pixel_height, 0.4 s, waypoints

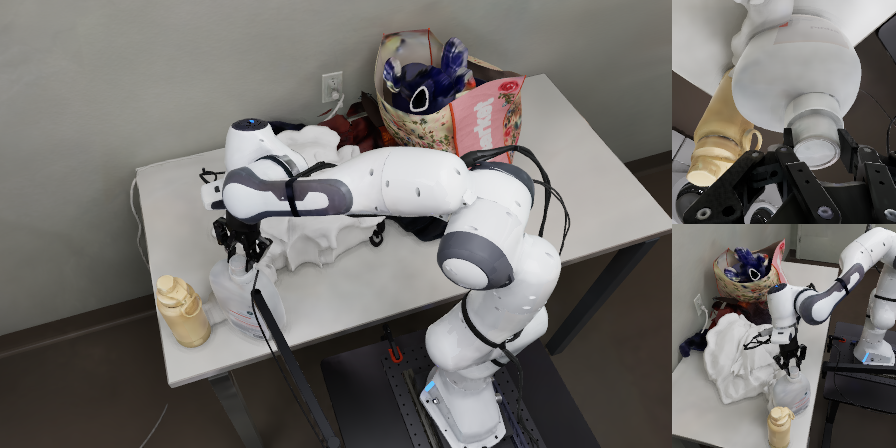R -218 1034 636, -16 94 -30, 88 0 -47, 44. Camera 1329, 0 81 58, 100 0 0

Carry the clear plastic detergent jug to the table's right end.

R242264292501501499460
